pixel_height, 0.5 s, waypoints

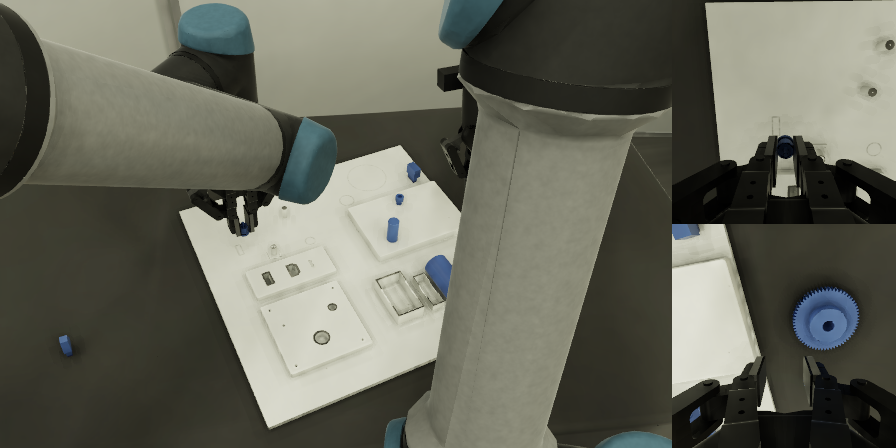R 220 632 681, 8 98 -21, 97 -2 26, 29. L -124 633 607, 0 100 0, 91 0 42, 12. Camera 700, 1 72 69, 100 -1 0

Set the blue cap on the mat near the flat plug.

R415146065444475480499 L105233068501500500488
